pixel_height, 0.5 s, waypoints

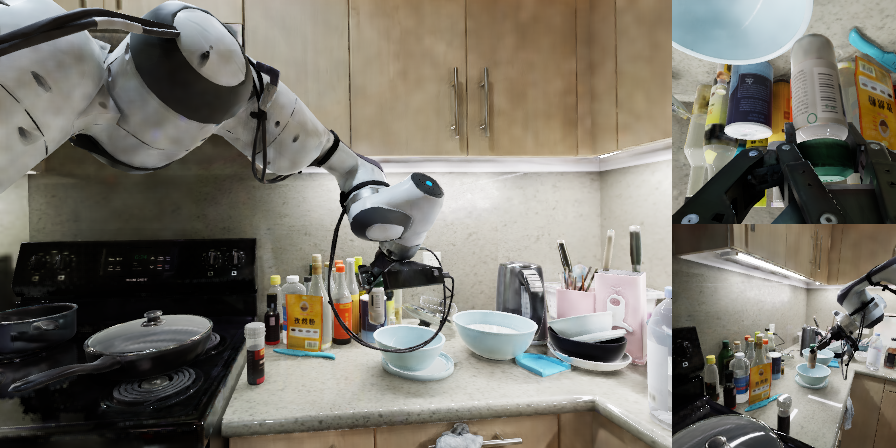R 99 170 830, -20 69 69, -95 3 -31, 39. Camera 387, 0 1 100, 100 2 0

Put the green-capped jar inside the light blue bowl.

R404300180495511502461
